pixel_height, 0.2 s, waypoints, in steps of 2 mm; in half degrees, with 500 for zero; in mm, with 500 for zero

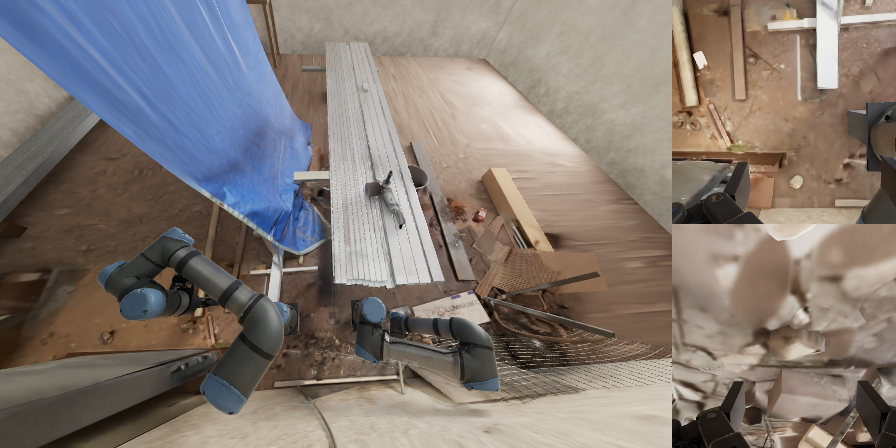R 426 1503 3, 53 84 8, -15 0 99, 76. L -478 839 132, -4 98 18, 100 3 7, 87. Camera 1564, 3 86 52, 100 -4 0

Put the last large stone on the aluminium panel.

R391341029500501501501 L207302363500500500500
